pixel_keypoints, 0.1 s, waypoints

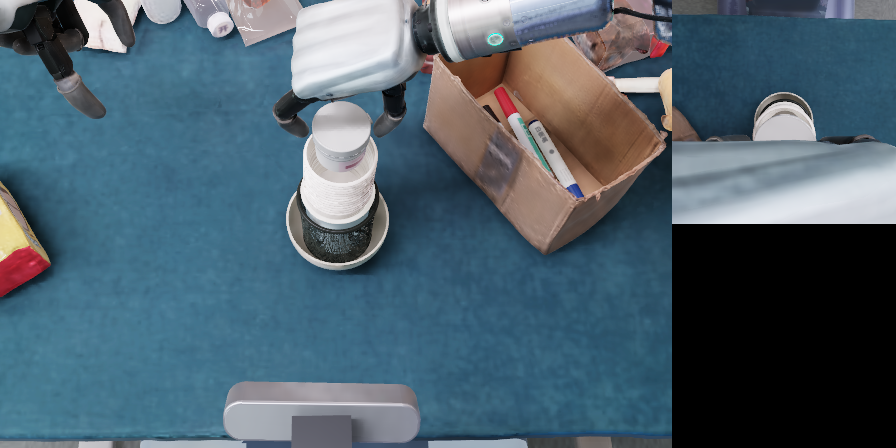R 6 -89 703, -2 63 78, -100 1 -3, 59, tips -16 89 125, -31 140 145, -34 76 91, -46 75 79, -60 76 58. L -206 -138 697, 62 54 57, 10 -78 62, 86, tips 6 77 133, 18 155 138, 25 79 87, 42 76 78, 55 79 64. Camera 859, 1 -42 -91

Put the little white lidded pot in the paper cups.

R511217530523375524487374526t500500500 L160138500292216502256336497t500502499
